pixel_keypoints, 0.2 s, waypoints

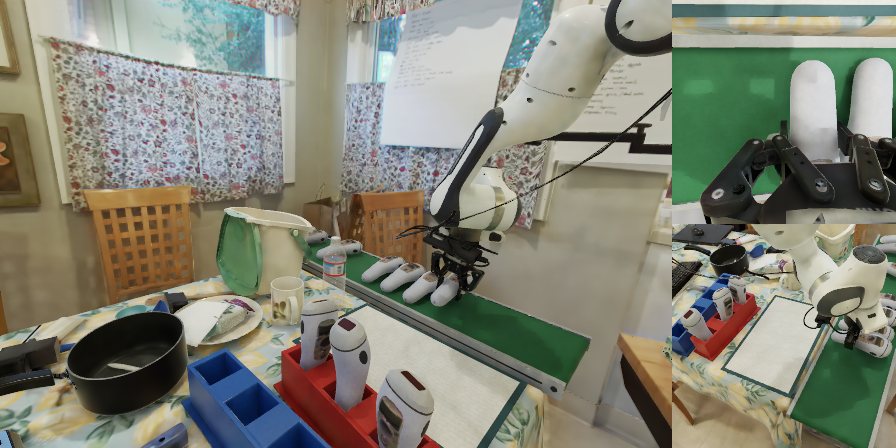R 306 185 885, -12 93 35, -67 -34 66, 51. Camera 471, 4 -96 -27

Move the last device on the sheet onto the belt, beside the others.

R622542503616605517606597487
